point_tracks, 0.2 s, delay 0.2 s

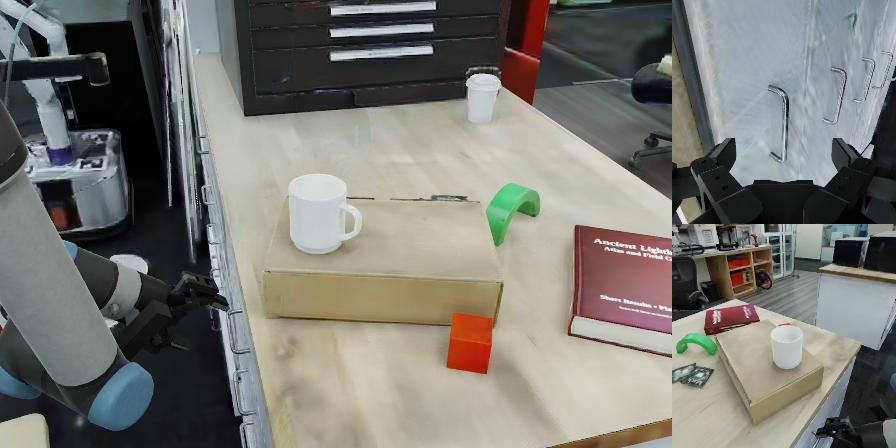R -207 159 977, 58 39 72, -70 69 19, 85. Camera 574, 0 -85 -53
0: (144.1, 302.2, 0.891)
1: (227.0, 302.4, 0.967)
2: (183.2, 346.3, 0.987)

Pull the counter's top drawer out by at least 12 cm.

0: (146.8, 302.6, 0.893)
1: (229.1, 302.7, 0.970)
2: (185.0, 345.3, 0.991)
